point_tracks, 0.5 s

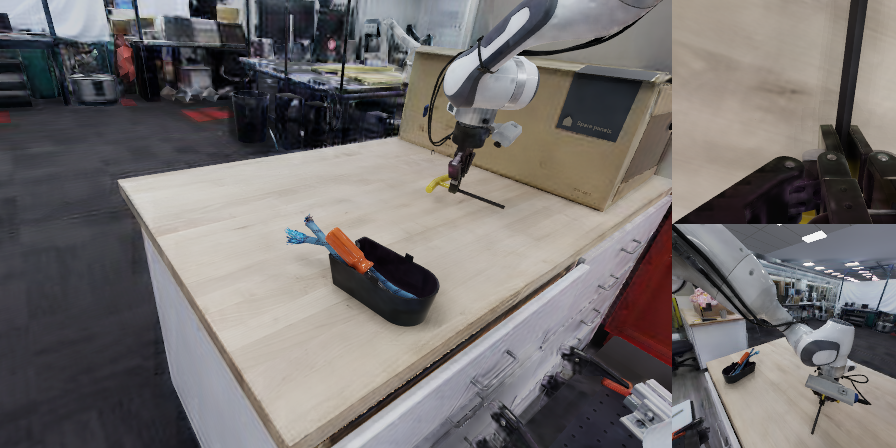R 305 -95 954, -9 86 50, -59 36 -73, 10. Camera 393, 8 -88 -48
0: (467.1, 142.0, 0.893)
1: (456.6, 185.5, 0.965)
2: (452.5, 189.0, 0.943)

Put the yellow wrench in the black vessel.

0: (468.8, 139.5, 0.891)
1: (458.3, 184.5, 0.956)
2: (455.5, 186.6, 0.941)
